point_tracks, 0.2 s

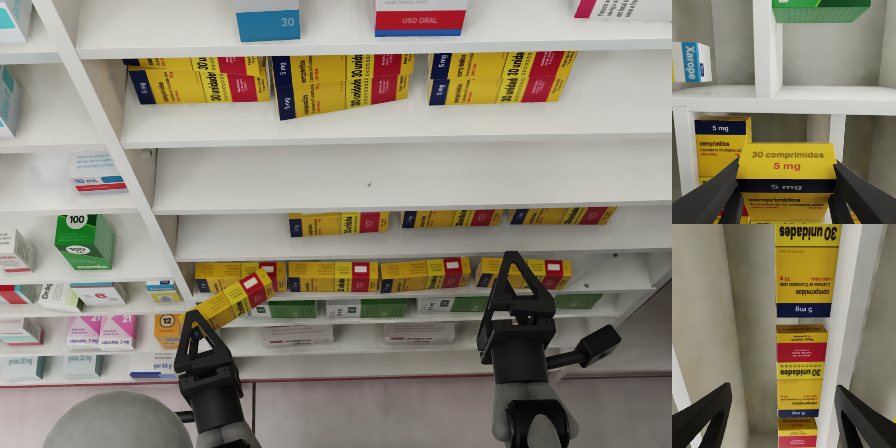R 196 57 958, -2 -87 49, 0 49 87, 67. L -173 127 1040, -29 -86 42, -1 -44 -90, 48. Camera 810, 0 -40 -92
0: (520.9, 374.7, 0.899)
1: (514.0, 256.9, 0.920)
2: (500.5, 290.0, 0.996)
10: (219.3, 418.4, 0.989)
11: (192.5, 316.8, 1.009)
12: (201.2, 334.8, 1.070)

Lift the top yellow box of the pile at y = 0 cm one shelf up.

0: (519.6, 377.2, 0.902)
1: (512.7, 259.5, 0.922)
2: (499.4, 292.7, 0.999)
10: (219.4, 425.8, 0.977)
11: (191.9, 323.9, 1.000)
12: (200.5, 340.6, 1.057)
